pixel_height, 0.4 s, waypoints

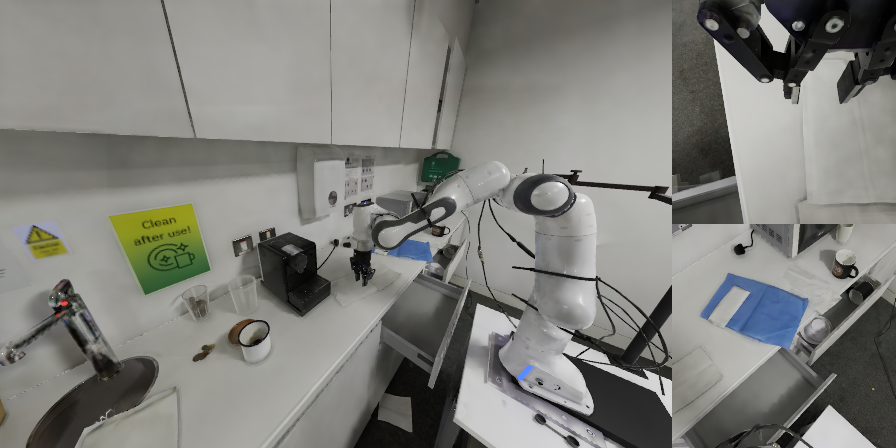R 106 513 668, 1 100 0, -55 1 83, 40. Camera 605, 0 35 94, 100 0 0

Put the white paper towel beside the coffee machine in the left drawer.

R361296010500503501501
